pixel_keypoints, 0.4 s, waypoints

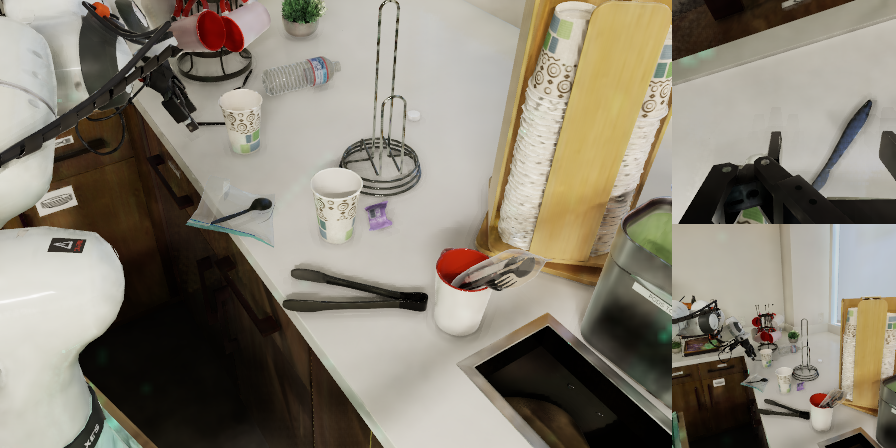R -311 -228 1376, 42 62 66, -22 -64 74, 73. Camera 768, 0 -75 -66

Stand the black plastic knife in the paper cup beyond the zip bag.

R330290511363368513361338508
